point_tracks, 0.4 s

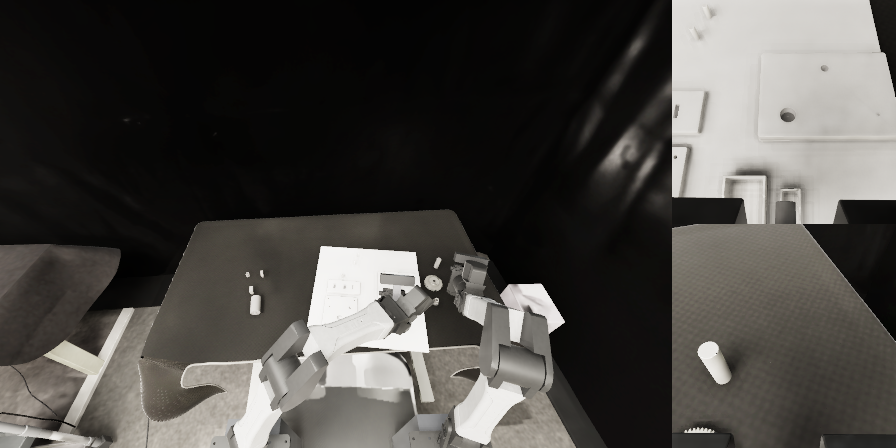R 417 215 947, 24 -17 96, 96 19 -21, 10. L 165 282 832, 8 2 100, 99 7 -8, 12. Camera 865, -2 -70 -72
0: (460.9, 299.8, 0.832)
1: (449.6, 283.9, 0.950)
2: (458.4, 285.9, 0.944)
10: (394.4, 329.1, 0.713)
11: (394.3, 315.4, 0.831)
12: (384.0, 314.4, 0.833)

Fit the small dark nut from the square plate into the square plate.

0: (460.9, 299.8, 0.832)
1: (451.0, 284.1, 0.949)
2: (457.0, 285.5, 0.945)
10: (395.1, 332.7, 0.727)
11: (393.1, 318.0, 0.846)
12: (386.7, 317.5, 0.848)
